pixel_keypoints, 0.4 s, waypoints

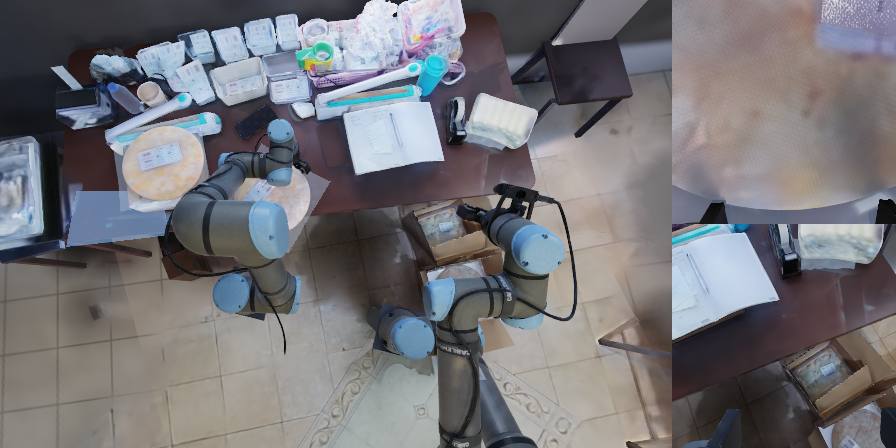R 376 -33 866, 12 -27 96, 97 24 -5, 88. L -164 -224 1323, 0 20 98, -84 -53 11, 88. Camera 1258, 0 -20 -98

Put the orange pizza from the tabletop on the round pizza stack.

L450406495443412496466433496
